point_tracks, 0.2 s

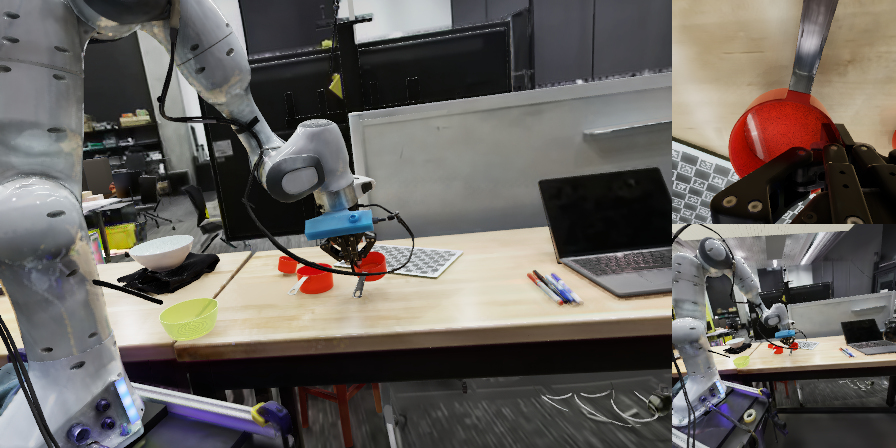R 45 101 966, 25 85 46, -96 16 23, 4. Camera 386, -12 -96 -23
0: (343.2, 223.2, 0.911)
1: (360.9, 267.3, 0.963)
2: (350.7, 268.6, 0.969)

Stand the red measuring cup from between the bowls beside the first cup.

0: (345.4, 230.9, 0.917)
1: (362.9, 274.0, 0.970)
2: (354.5, 275.2, 0.975)
